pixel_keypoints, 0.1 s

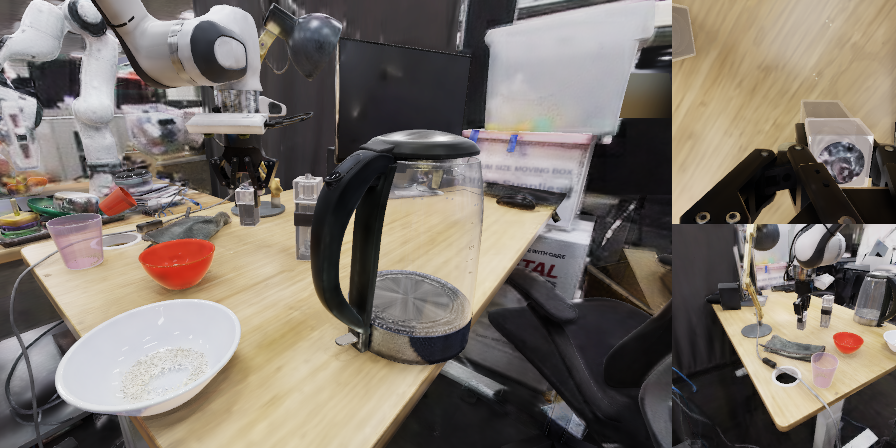R -186 -48 694, -1 94 33, -99 -5 10, 38. Camera 268, 2 -95 -32

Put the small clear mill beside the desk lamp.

R416404547424485546414485540
